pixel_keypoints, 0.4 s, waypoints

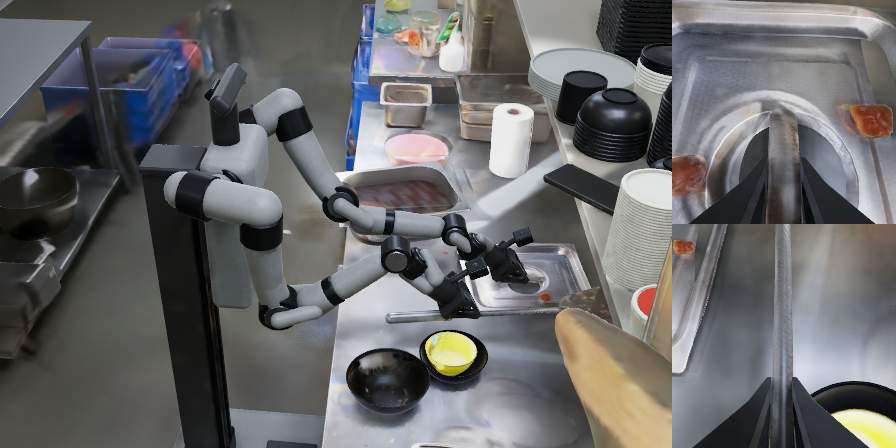R 309 197 1777, 74 51 44, 10 57 -82, 13. L 476 135 2026, 79 50 35, 1 56 -83, 21. Base. Camera 1276, 0 -83 -56

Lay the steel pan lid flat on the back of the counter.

R601594500637628497639636503 L654539498692583493687563501 B500500500
